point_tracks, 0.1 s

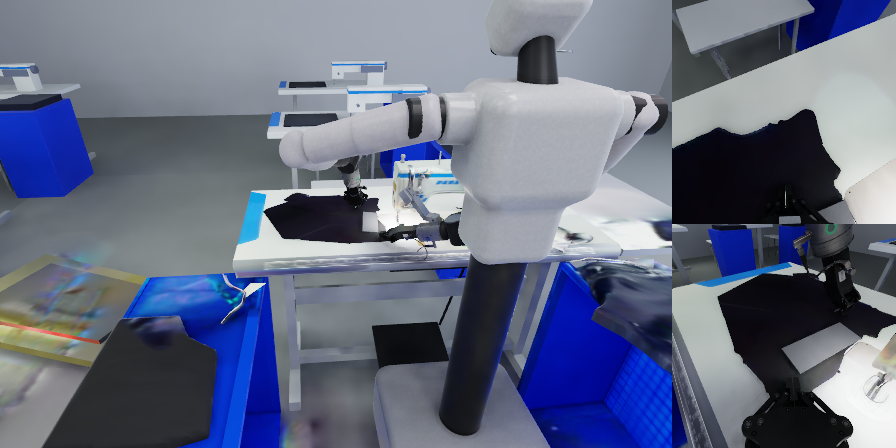R 149 33 1244, -74 9 67, 60 -39 70, 0. L 77 -64 1420, 16 57 80, 94 16 -30, 0. Camera 645, 0 -87 -48
0: (414.9, 231.4, 1.164)
1: (380.7, 235.5, 1.237)
2: (383.9, 233.0, 1.251)
10: (353.0, 185.2, 1.323)
11: (359.7, 206.9, 1.417)
12: (354.5, 206.1, 1.423)

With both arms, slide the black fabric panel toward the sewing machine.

0: (414.8, 232.4, 1.164)
1: (380.7, 236.5, 1.238)
2: (383.9, 234.0, 1.252)
10: (352.4, 185.4, 1.323)
11: (358.9, 207.2, 1.416)
12: (353.7, 206.4, 1.422)
